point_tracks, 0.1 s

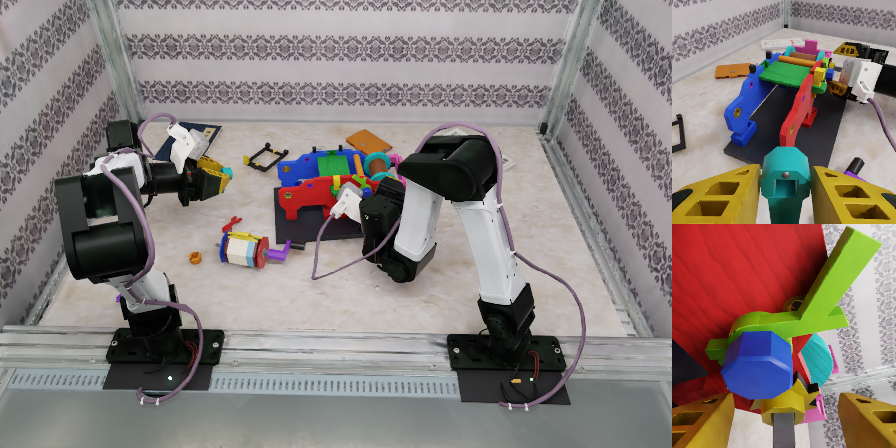R 103 -64 1136, 14 -63 77, 35 -70 -63, 54. L -221 -95 1021, 83 -11 54, 49 61 -62, 24. Camera 820, 0 -73 -69
0: (380.1, 229.4, 1.044)
1: (377.2, 206.4, 1.159)
2: (391.2, 181.0, 1.112)
10: (158.3, 178.8, 0.956)
11: (225.4, 181.2, 1.007)
12: (217.4, 168.6, 1.035)

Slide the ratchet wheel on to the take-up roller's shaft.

0: (381.5, 231.4, 1.041)
1: (378.5, 208.9, 1.157)
2: (393.1, 183.0, 1.110)
10: (158.2, 178.8, 0.956)
11: (223.2, 177.6, 1.015)
12: (219.5, 171.8, 1.027)
